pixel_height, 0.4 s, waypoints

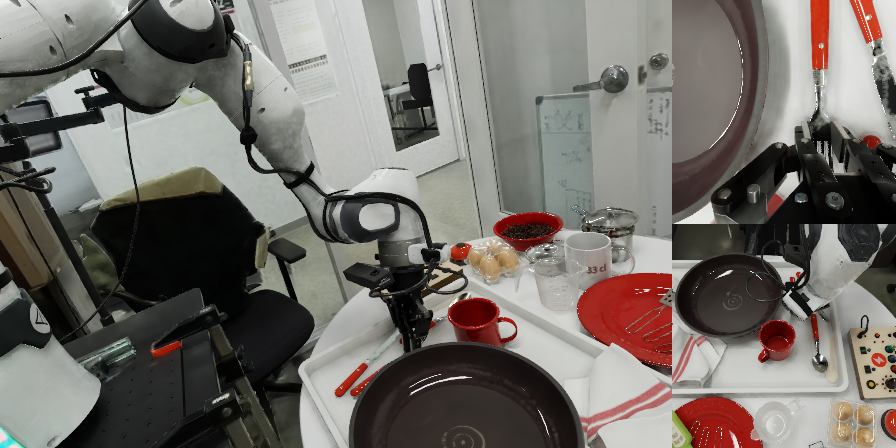R 6 523 629, -15 94 -29, -44 20 87, 24. Camera 551, -10 35 93, 96 27 0

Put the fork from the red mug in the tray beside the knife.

R412347029500500500513
